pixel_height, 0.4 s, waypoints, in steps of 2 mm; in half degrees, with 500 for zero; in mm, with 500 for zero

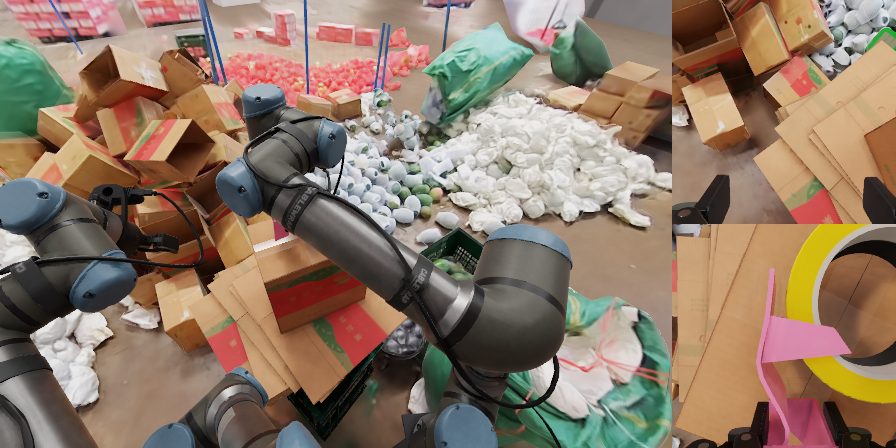R -129 523 489, 0 100 0, 76 0 -64, 40. L -415 533 408, -3 89 46, 100 0 7, 87. Camera 1645, 1 73 68, 100 -1 0

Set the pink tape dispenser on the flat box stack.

R289234568508506504461 L156250556500500500501
